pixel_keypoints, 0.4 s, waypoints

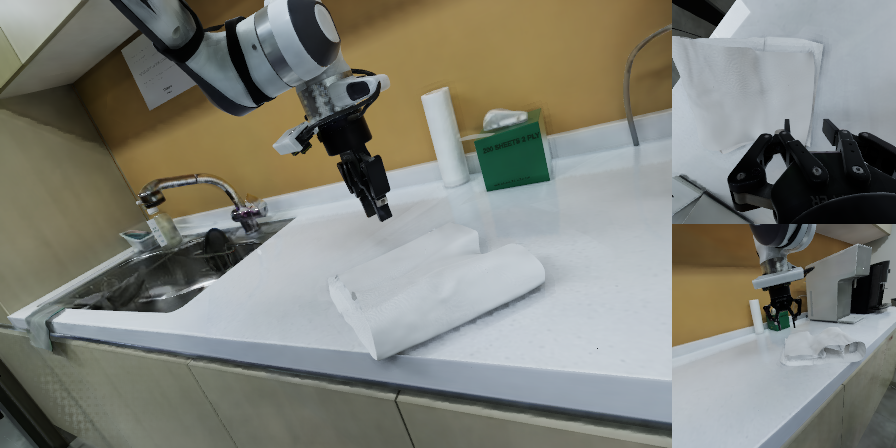R 67 -18 619, 40 88 24, -29 -13 95, 50. Camera 291, -35 -88 -31

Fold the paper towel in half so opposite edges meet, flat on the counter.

R517396541549501536535492534
